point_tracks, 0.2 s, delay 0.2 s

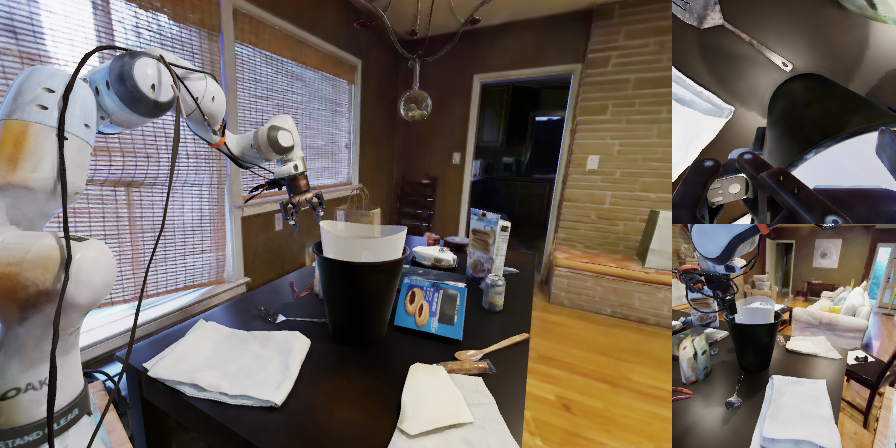R -85 11 1037, 25 96 13, 84 -28 47, 80. Camera 538, 1 -98 -21
0: (299.2, 190.6, 1.021)
1: (294.9, 232.1, 1.013)
2: (322.7, 223.1, 1.061)

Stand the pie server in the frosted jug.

0: (285.5, 210.2, 1.034)
1: (288.0, 251.3, 1.014)
2: (311.3, 239.2, 1.080)
